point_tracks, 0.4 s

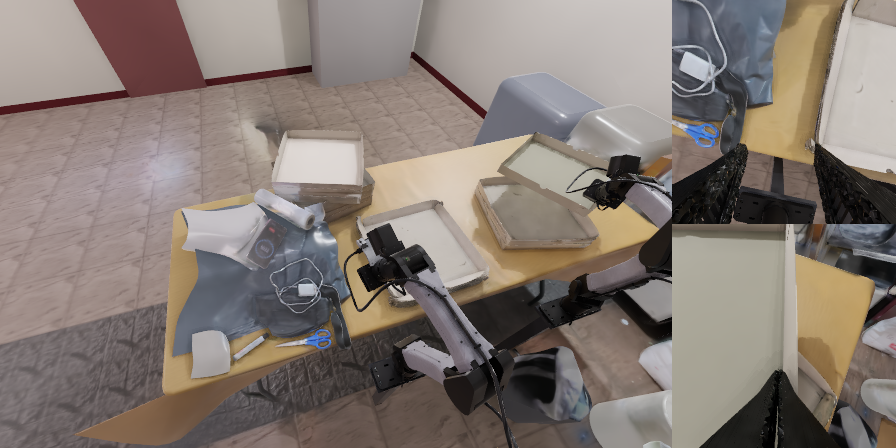R 959 -94 1029, 48 9 87, 69 58 -44, 3. L 105 148 821, -19 27 94, 87 -40 29, 60. Camera 950, 0 -62 -78
0: (609.2, 192.0, 0.924)
1: (593.9, 196.6, 1.034)
2: (600.7, 199.9, 1.024)
10: (386.7, 269.6, 0.708)
11: (383.0, 268.5, 0.832)
12: (360.4, 280.8, 0.809)

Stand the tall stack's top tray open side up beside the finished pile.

0: (619.2, 193.9, 0.938)
1: (610.0, 200.8, 1.038)
2: (615.7, 204.2, 1.027)
10: (374.0, 275.8, 0.721)
11: (369.5, 277.6, 0.844)
12: (351.4, 295.2, 0.809)
